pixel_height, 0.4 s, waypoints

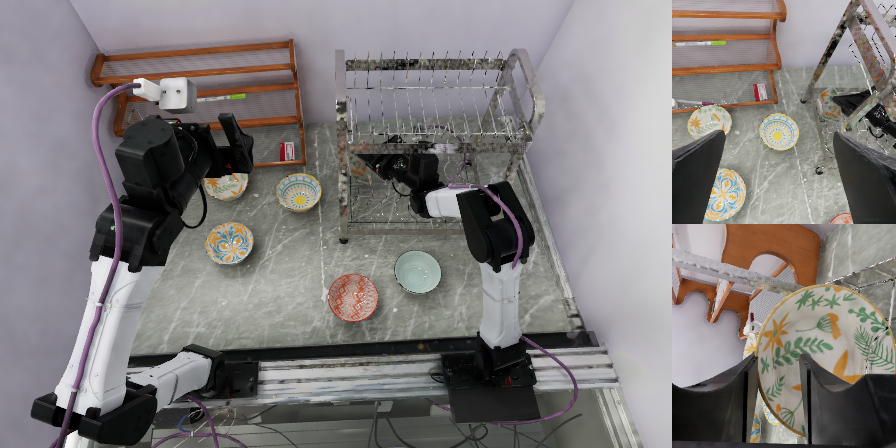R 71 839 698, -59 16 79, 44 88 15, 34. L -195 525 473, 17 19 97, 98 -17 -13, 90. Camera 973, -1 86 50, 100 1 0

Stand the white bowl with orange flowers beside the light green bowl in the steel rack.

R365151146504501501501 L223139449
